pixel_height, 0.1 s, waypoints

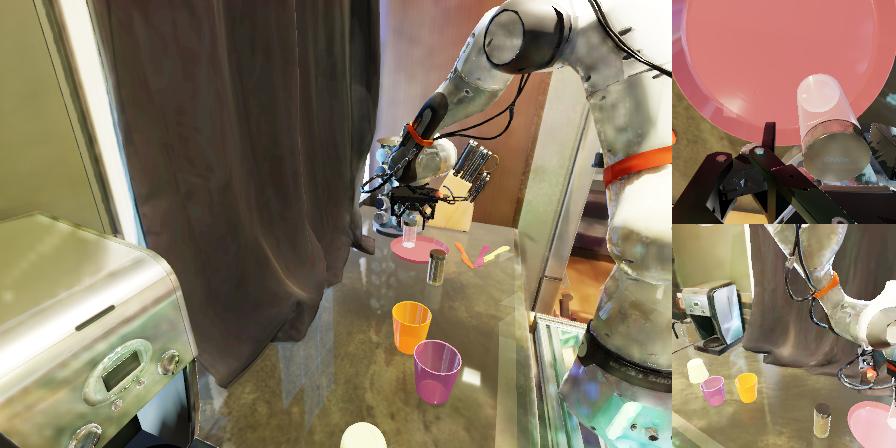R 249 426 999, 8 98 17, -95 3 30, 72. Camera 502, 0 38 92, 100 1 0

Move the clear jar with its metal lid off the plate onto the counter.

R411228070499501503447
